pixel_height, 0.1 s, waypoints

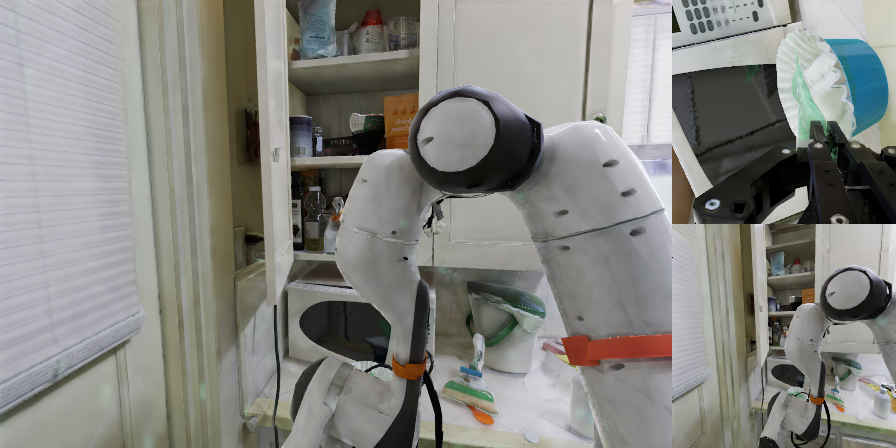R 46 466 694, 29 27 92, -28 94 -19, 4. Camera 561, 0 11 99, 100 0 0

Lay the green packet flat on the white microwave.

R357386115503500498496
